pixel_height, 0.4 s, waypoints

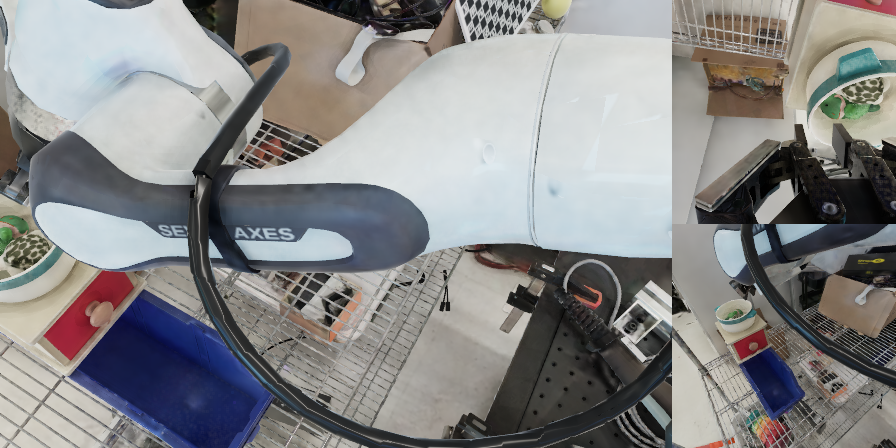R -315 505 385, -52 84 17, -31 0 -95, 30. Camera 847, 0 84 54, 100 0 0

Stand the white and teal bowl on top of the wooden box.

R087180349500501498501
